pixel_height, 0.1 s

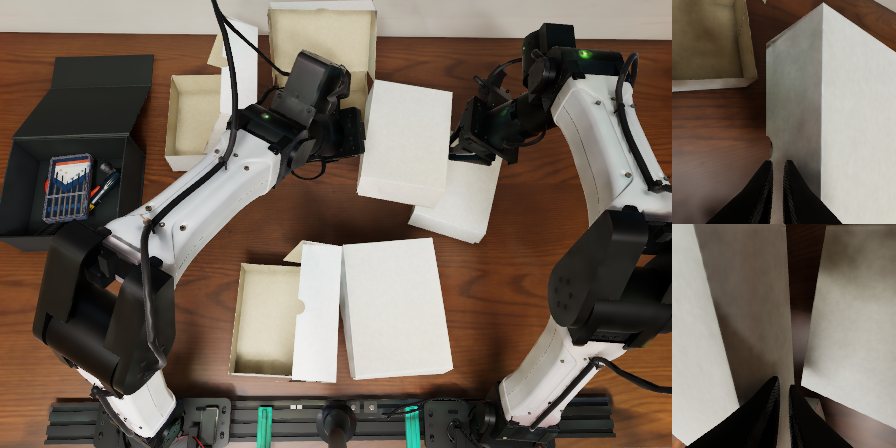R 207 636 349, -50 86 9, 84 51 -17, 4. L 53 629 362, 54 74 39, 83 -54 -14, 5. Camera 790, 3 94 33, 100 -3 0

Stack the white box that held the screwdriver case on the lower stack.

R487156153499506503499 L396137158500508502499
